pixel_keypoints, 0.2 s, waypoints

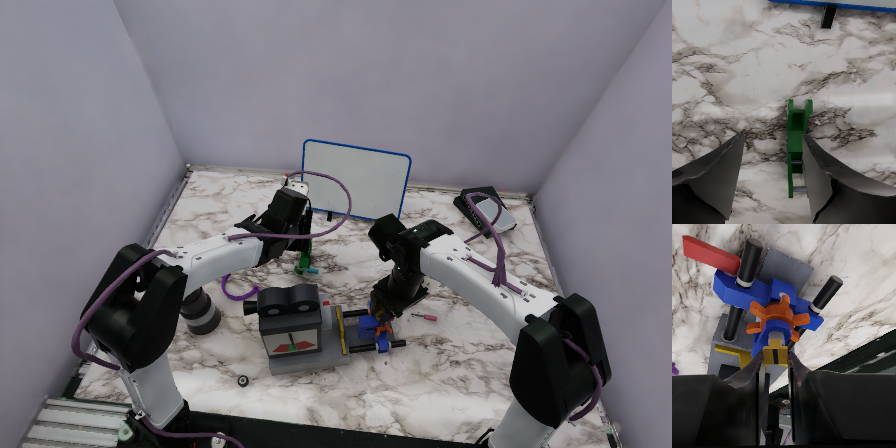R 99 192 743, -3 62 78, 55 66 -51, 20. L -107 30 878, 9 -19 98, 99 13 -7, 52. Camera 810, 3 -63 -78

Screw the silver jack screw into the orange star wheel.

R555595507544626504548647503 L446536500473520500443515500
